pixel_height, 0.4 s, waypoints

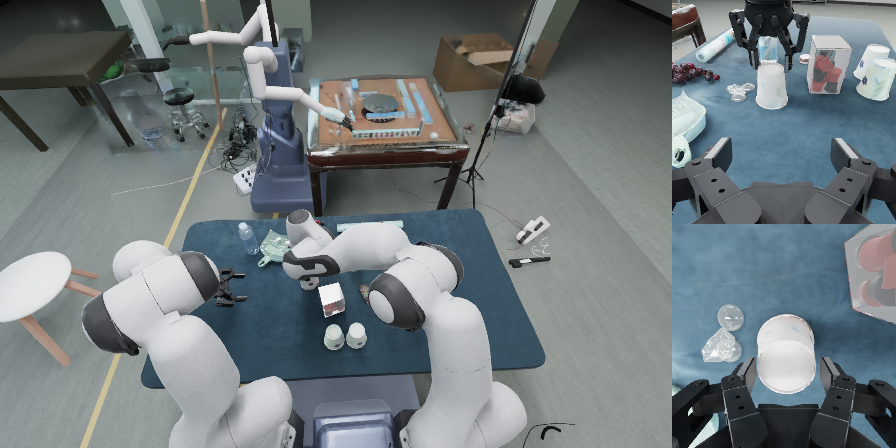R -128 1024 587, 0 100 -1, 6 -1 -100, 56. L -352 986 501, 85 47 24, 28 0 -96, 85. Camera 1117, -1 78 63, 100 2 0

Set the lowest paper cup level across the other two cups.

R308275058501500500501 L244287132500500500500
